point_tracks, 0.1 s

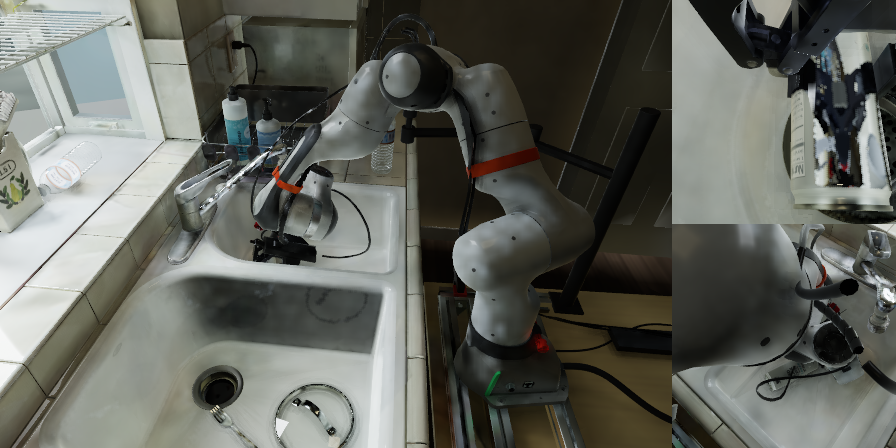R -186 128 1215, -44 73 52, 88 22 42, 54. Camera 657, 0 -80 -60
0: (284.5, 239.4, 1.153)
1: (255.0, 268.5, 1.200)
2: (280.4, 273.3, 1.231)

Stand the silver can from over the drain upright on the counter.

0: (287.3, 236.0, 1.144)
1: (257.5, 265.6, 1.190)
2: (283.0, 270.6, 1.221)
